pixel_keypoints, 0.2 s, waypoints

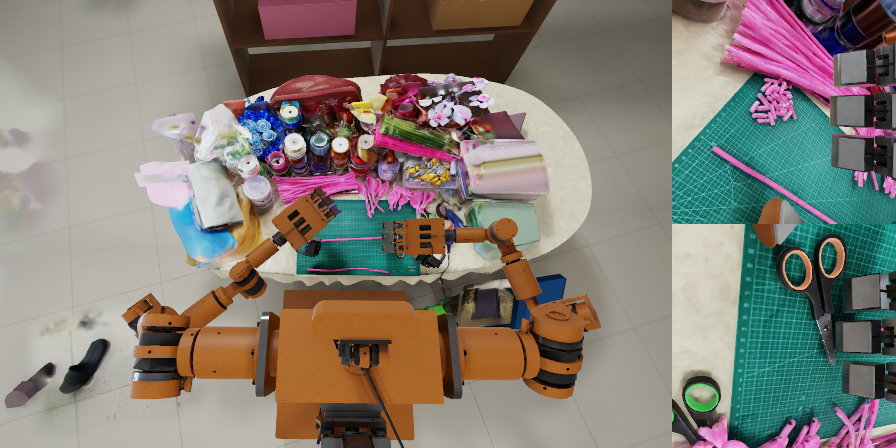R 263 93 1299, 20 18 96, 62 74 -27, 62, tips -132 -48 136, -162 -116 125, -139 -146 129, -118 -174 116. L -62 22 1209, -11 28 95, 5 -96 29, 57, tips -135 57 130, -150 122 128, -127 150 128, -101 174 116. Camera 1271, 0 -34 -94

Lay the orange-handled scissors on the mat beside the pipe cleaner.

R572530485566525485579548487t500499499i499499504m501501500r501501500 L484495500482496499481524501t500500500i500500500m500500500r499501500
